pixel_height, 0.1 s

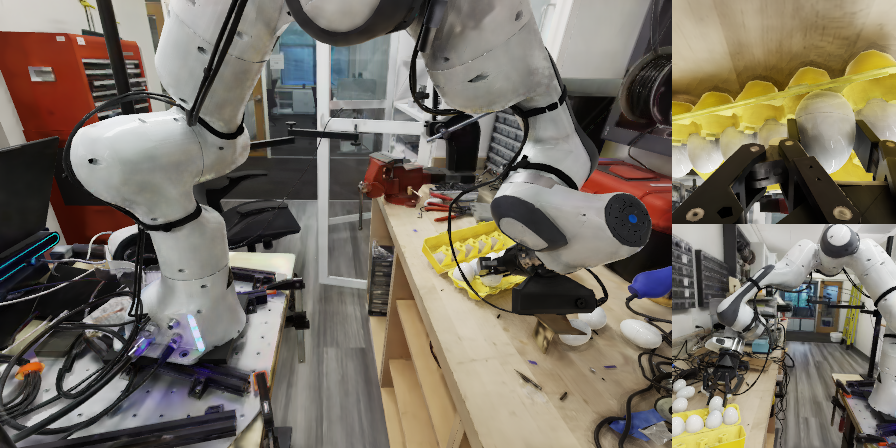R 360 407 606, -2 71 70, -100 0 -2, 44. Camera 467, 1 44 90, 100 -2 0

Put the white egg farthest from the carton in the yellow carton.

R494278045500500498486
